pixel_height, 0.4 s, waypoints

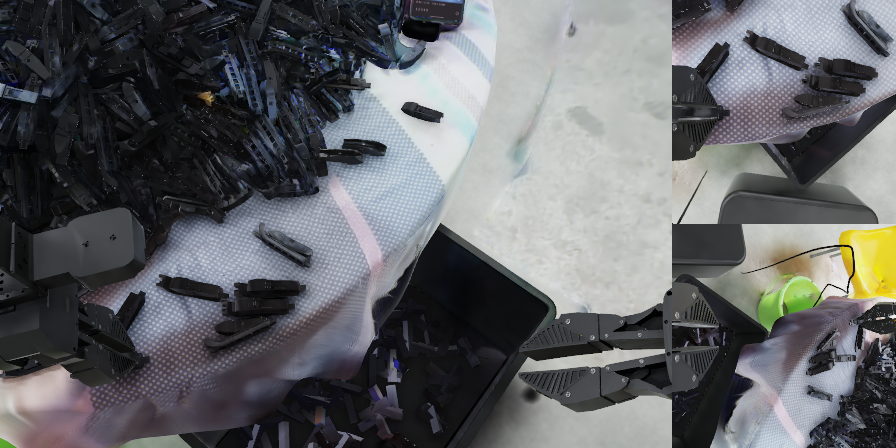R 180 559 153, -66 75 11, 16 0 99, 19. L -214 616 179, 17 98 3, 20 0 -98, 10. Camera 650, 0 89 47, 100 0 0

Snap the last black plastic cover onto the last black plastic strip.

R540365091500499501501 L119367019500500500490
